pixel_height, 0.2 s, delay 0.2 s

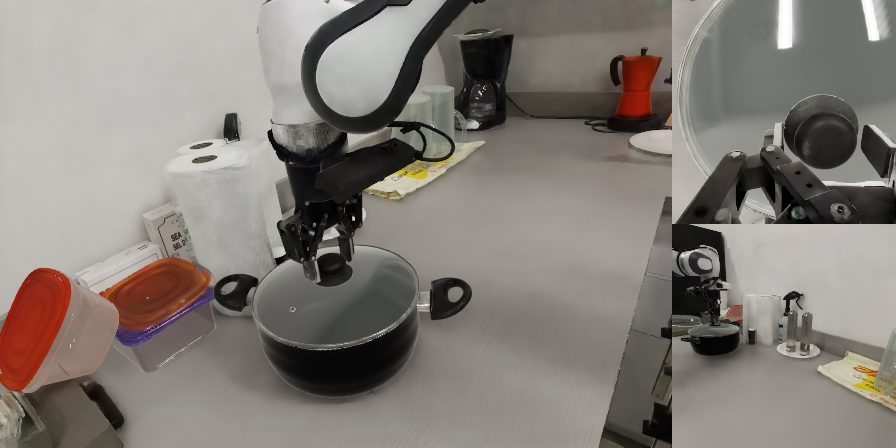R -46 312 496, 1 100 -1, -70 0 -71, 59. Camera 457, -6 44 89, 99 12 0

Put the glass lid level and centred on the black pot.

R331266145499500500456
